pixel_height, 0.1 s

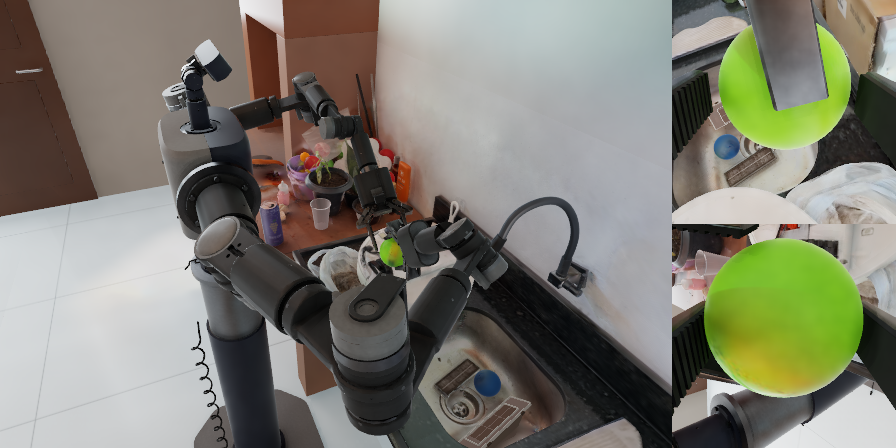R 136 635 810, -18 68 71, 34 72 -61, 66. L 135 624 822, 25 58 -78, -96 25 -13, 72. Camera 902, 0 56 83, 100 0 0

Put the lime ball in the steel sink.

R394253266500500500495 L392242283500500501503
